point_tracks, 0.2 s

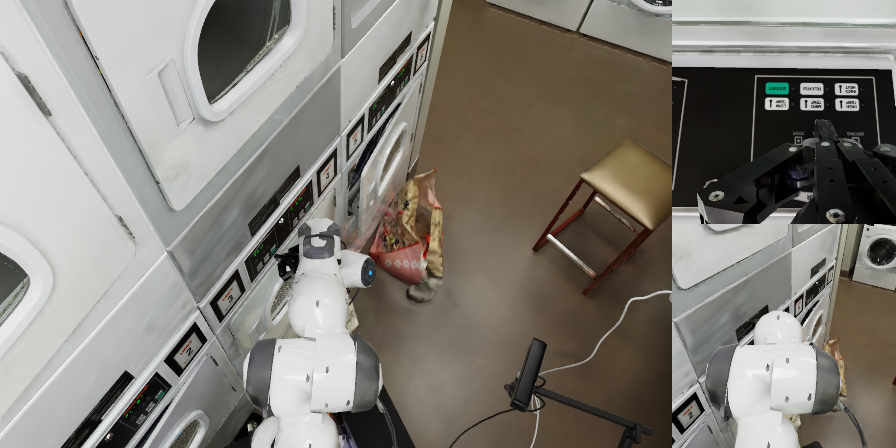R -163 97 1411, -70 -6 71, -52 72 -45, 0. Camera 2260, 0 -54 -84
0: (306.4, 263.1, 1.326)
1: (280.7, 255.5, 1.416)
2: (276.6, 260.8, 1.407)

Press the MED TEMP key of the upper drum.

0: (305.6, 263.9, 1.333)
1: (280.1, 256.2, 1.423)
2: (276.0, 261.5, 1.414)
